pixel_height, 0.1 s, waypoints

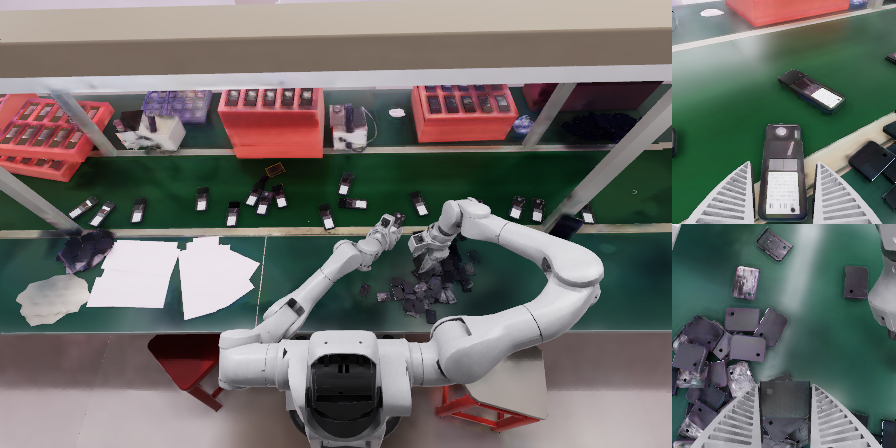R 270 1177 514, -17 99 -4, -26 -1 97, 46. L 194 1229 695, 38 65 66, 87 -1 -50, 60. Camera 1269, -2 86 50, 100 3 0

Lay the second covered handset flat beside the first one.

R419264092500499499489 L393226032501498500501
